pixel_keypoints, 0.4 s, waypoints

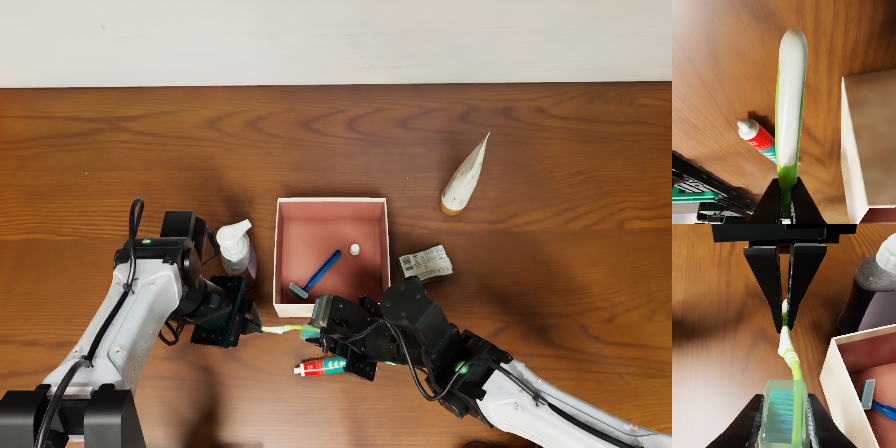R -28 159 705, -84 3 53, 22 -89 39, 20. L -126 160 757, 48 45 75, 21 -89 40, 6. Camera 857, 1 -40 -92

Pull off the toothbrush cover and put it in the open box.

R580682470499679477502658466 L369615498423644496420663500
